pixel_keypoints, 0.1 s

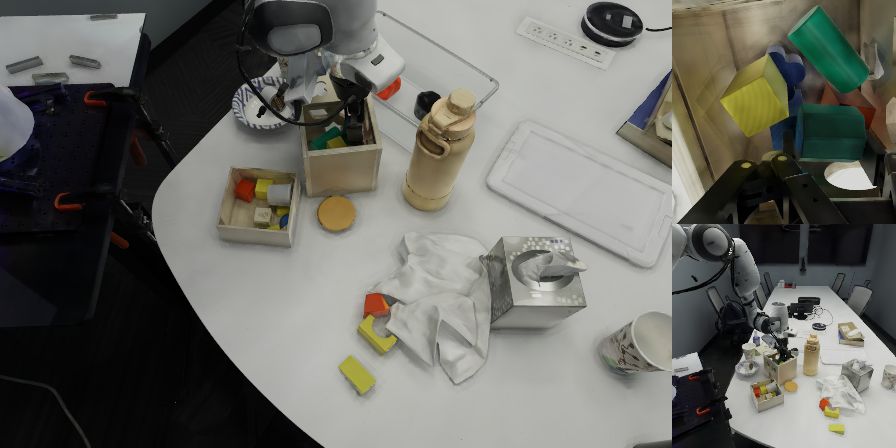R 39 -180 816, 10 45 89, 1 -89 45, 49. Camera 745, 0 -45 -89

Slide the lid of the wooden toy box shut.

R509267464514367466514319471
